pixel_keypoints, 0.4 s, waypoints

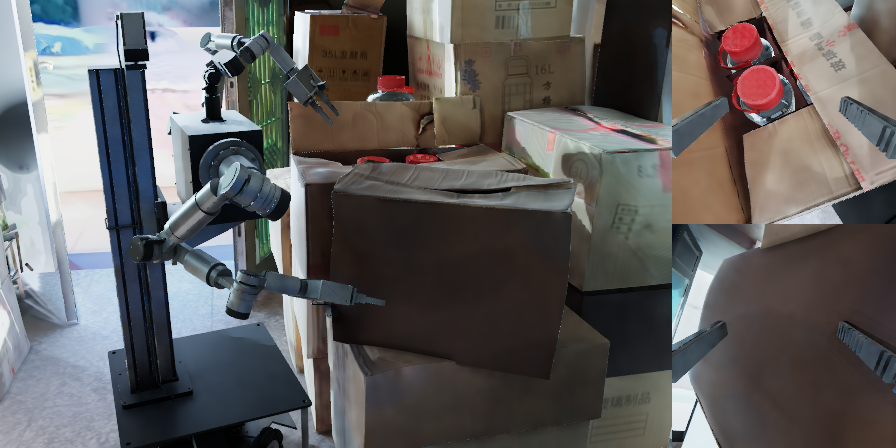R 77 182 1538, 86 22 46, -48 5 87, 92. L -10 -333 2023, 66 72 22, -19 44 -87, 92. Camera 1395, 0 -94 -34

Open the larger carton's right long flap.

R489602500 L478299503503349500505338504
